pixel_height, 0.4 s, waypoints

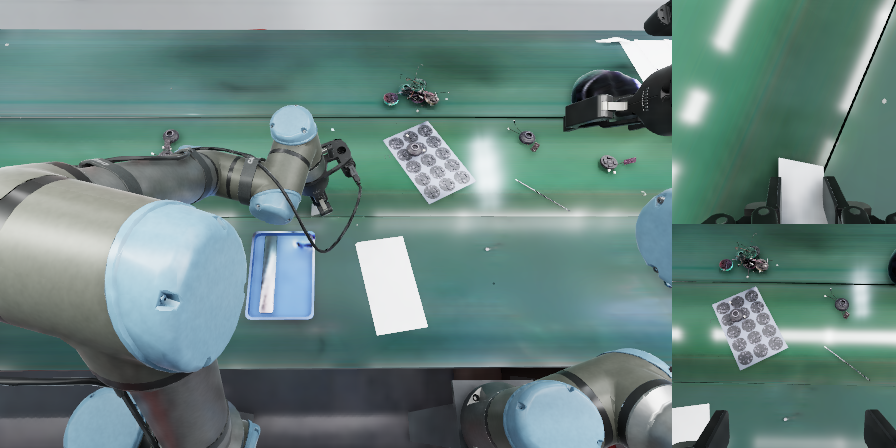R 371 439 380, -2 87 49, 100 0 3, 88. L -24 838 471, 16 99 5, 41 -2 -91, 30. Camera 872, 1 89 45, 100 -1 0

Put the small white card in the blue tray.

R598124433500500500501 L313229039515445501490
